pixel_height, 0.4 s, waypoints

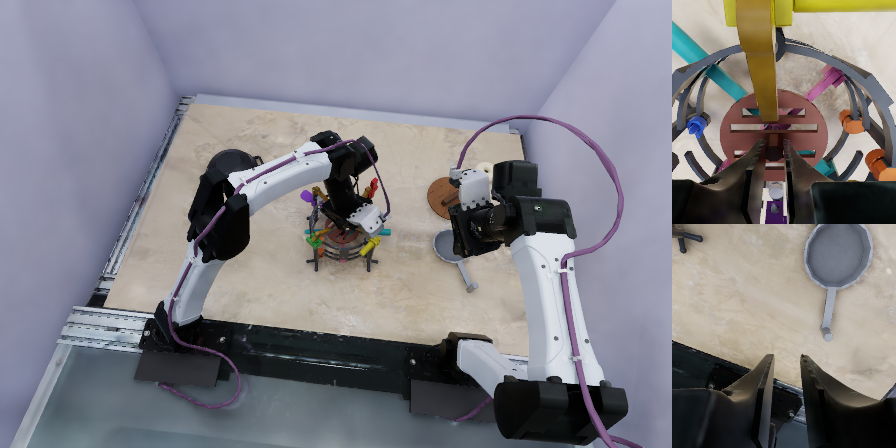R 276 660 305, -13 91 39, 95 0 32, 21. L 38 770 411, 29 91 -29, -70 0 -72, 15. Camera 864, 2 88 47, 100 -2 0

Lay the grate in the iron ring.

R462245204500500500501 L344225088500500501485
